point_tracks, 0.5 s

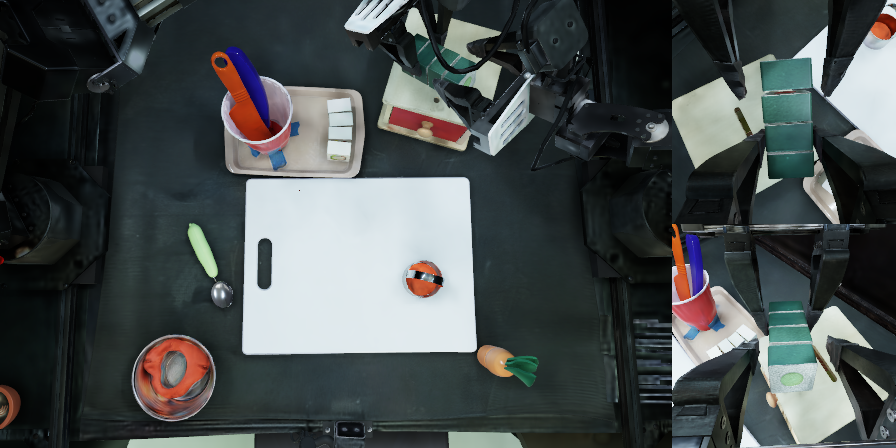R 146 -188 535, -66 -53 54, 67 -74 10, 55. L 114 -211 562, 46 54 70, -68 73 -11, 36. Camera 713, 0 -14 -99
0: (549.8, 105.6, 0.471)
1: (437.8, 89.2, 0.531)
2: (478.0, 45.4, 0.539)
10: (390.6, -33.2, 0.478)
11: (411.8, 72.2, 0.559)
12: (441.0, 41.5, 0.565)

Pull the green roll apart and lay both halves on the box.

0: (540.4, 99.7, 0.482)
1: (430.5, 88.3, 0.543)
2: (468.8, 44.2, 0.552)
10: (390.6, -33.2, 0.478)
11: (416.0, 67.8, 0.560)
12: (436.8, 45.9, 0.564)
